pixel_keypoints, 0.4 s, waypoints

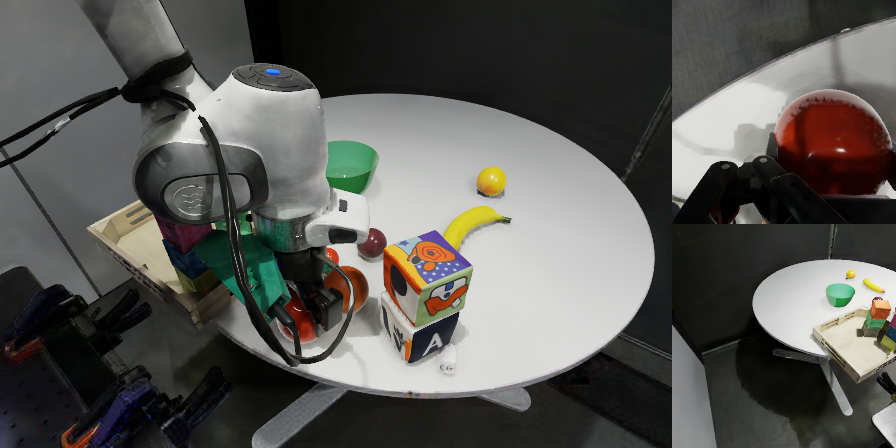R -46 133 555, 2 76 65, -67 -47 57, 71. Camera 487, -3 -76 -65

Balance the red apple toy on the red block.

R450508422468625450445592411
